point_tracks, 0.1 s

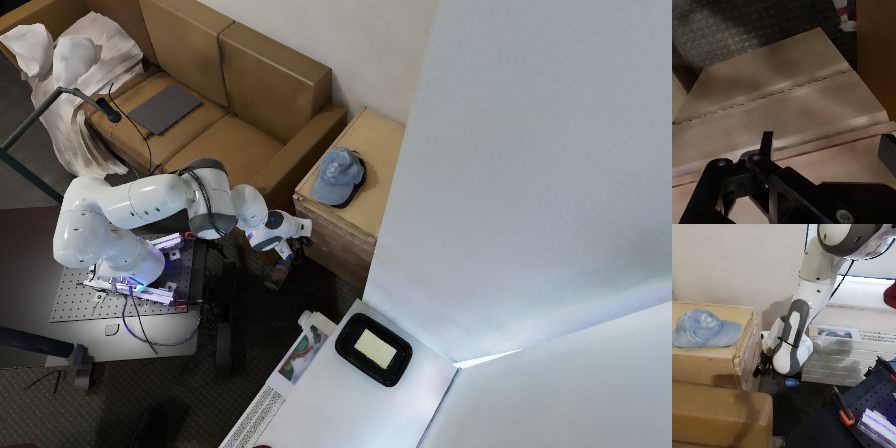R -138 46 1582, 23 17 96, -62 -73 28, 85. Camera 1258, 0 -45 -89
0: (295.1, 230.1, 1.467)
1: (311.7, 243.5, 1.567)
2: (297.2, 225.6, 1.597)

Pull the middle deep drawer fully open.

0: (291.6, 231.3, 1.519)
1: (308.3, 244.2, 1.618)
2: (295.5, 226.1, 1.648)
